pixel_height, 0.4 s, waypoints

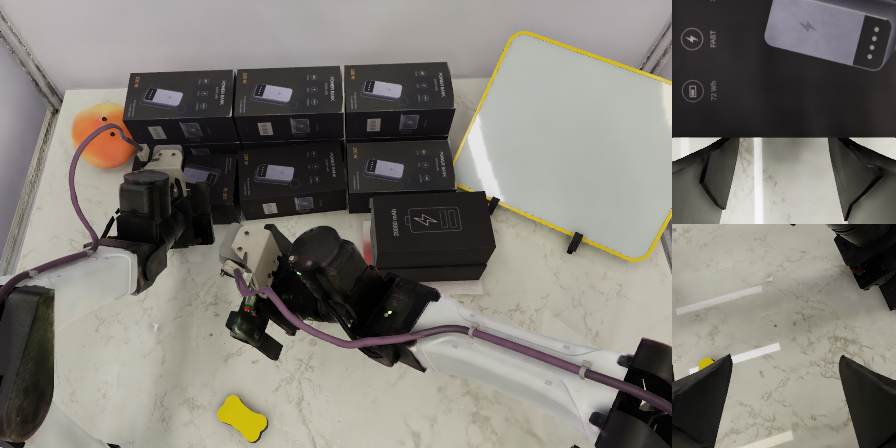R -128 683 245, -86 44 24, 27 1 96, 86. L -272 816 436, -1 66 75, 100 -1 3, 71. Camera 850, -2 89 47, 100 2 0

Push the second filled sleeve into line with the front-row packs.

R249301167500500500501 L184218039502500501499
